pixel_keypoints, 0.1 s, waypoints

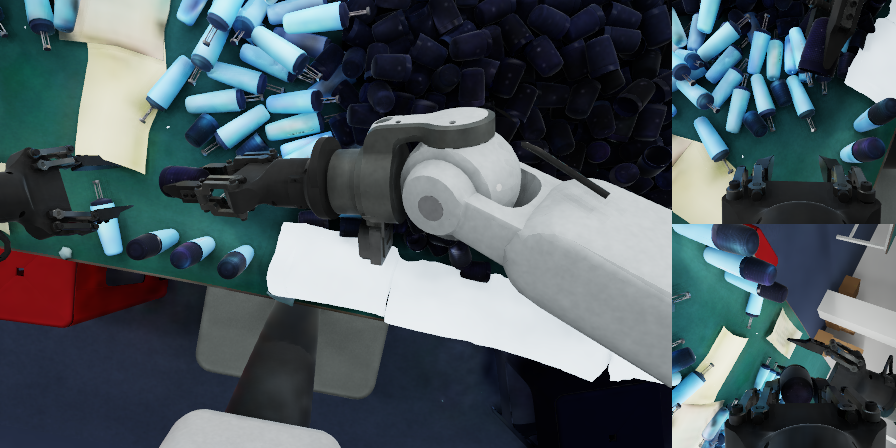R -174 -47 474, -92 -5 40, -37 51 -78, 36. L -273 -46 527, 36 -15 92, 27 96 6, 53. Camera 721, 1 12 -99

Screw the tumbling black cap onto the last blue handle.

R489438450392421416387446496 L164474630272498592235457631
